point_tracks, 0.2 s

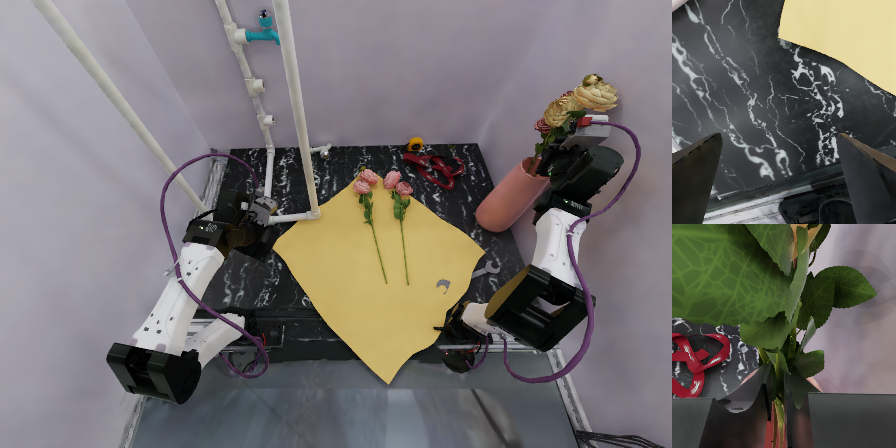R 555 -194 691, 26 -82 51, 95 14 -27, 7. L -237 62 774, 9 3 100, 89 44 -10, 86. Camera 852, -2 -51 -86
0: (556.7, 183.7, 0.630)
1: (543.1, 149.3, 0.695)
2: (555.3, 149.9, 0.688)
10: (235.3, 247.7, 0.654)
11: (270.5, 253.4, 0.769)
12: (239.0, 237.1, 0.779)

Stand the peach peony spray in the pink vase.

0: (549.5, 184.7, 0.646)
1: (540.0, 150.0, 0.706)
2: (549.1, 150.1, 0.700)
10: (235.4, 247.6, 0.654)
11: (270.6, 253.3, 0.769)
12: (239.1, 237.0, 0.779)
